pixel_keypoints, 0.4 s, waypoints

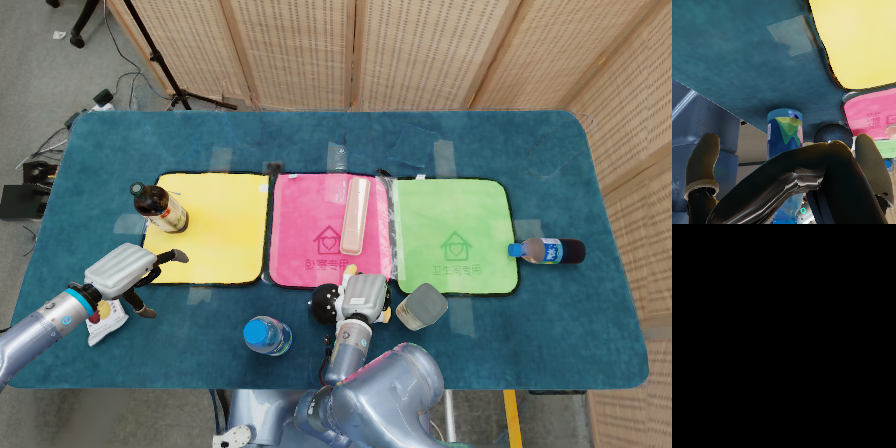R 67 183 813, -15 44 89, 9 -89 45, 91, tips -36 80 127, -42 157 133, -48 85 91, -60 85 75, -70 83 58. L -334 125 730, 64 52 56, 42 -85 31, 98, tips 37 67 134, 49 159 134, 49 82 87, 57 80 67, 73 82 57. Camera 856, 0 -34 -94

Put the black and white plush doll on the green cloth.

R543602504530640522531609485t502508494i498489501 L273551500
